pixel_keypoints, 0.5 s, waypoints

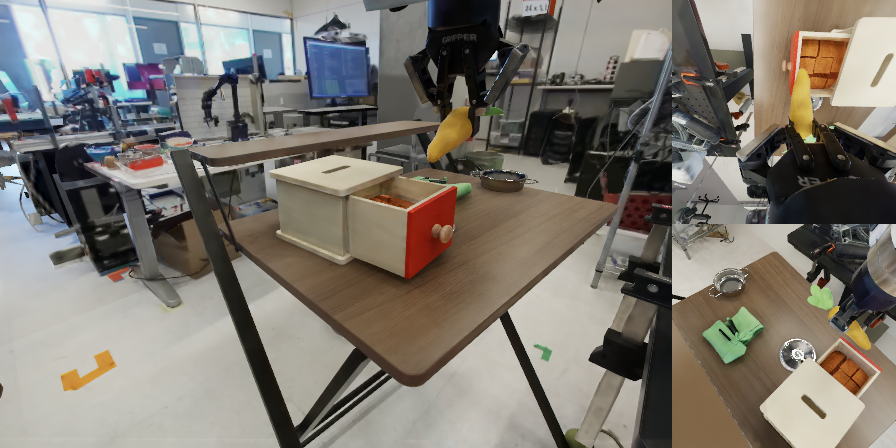R 161 -129 425, 18 82 55, -76 -24 61, 32. Camera 229, -3 -92 -39

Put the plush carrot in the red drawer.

R579241536595385562582383517
